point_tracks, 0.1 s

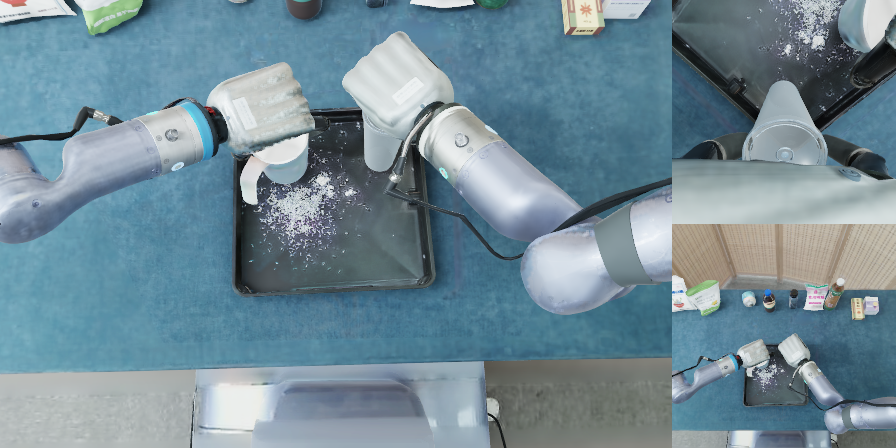R 60 -126 587, 0 26 97, -76 -63 17, 52, tips -21 92 115, -43 137 132, -35 75 73, -49 70 65, -64 71 56. L -72 -107 620, 0 25 97, 94 -33 8, 73, tips 13 82 129, 29 147 143, 37 67 97, 46 70 74, 63 69 66. Camera 700, 0 -26 -97
0: (398.3, 60.4, 0.471)
1: (409.5, 136.4, 0.581)
2: (363.1, 101.2, 0.593)
3: (-0.021, 0.092, 0.115)
4: (-0.043, 0.137, 0.132)
5: (-0.035, 0.075, 0.073)
6: (-0.049, 0.070, 0.065)
7: (-0.064, 0.071, 0.056)
10: (265.8, 91.3, 0.504)
11: (314.0, 128.3, 0.624)
12: (243.9, 151.6, 0.616)
13: (0.013, 0.082, 0.129)
14: (0.029, 0.147, 0.143)
15: (0.037, 0.067, 0.097)
16: (0.046, 0.070, 0.074)
17: (0.063, 0.069, 0.066)

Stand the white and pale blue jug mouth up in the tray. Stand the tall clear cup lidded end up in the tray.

0: (396.7, 73.9, 0.493)
1: (392.1, 132.7, 0.607)
2: (378.6, 122.5, 0.611)
3: (-0.021, 0.091, 0.116)
10: (267.8, 103.6, 0.527)
11: (297.3, 143.0, 0.645)
12: (263.0, 154.5, 0.641)
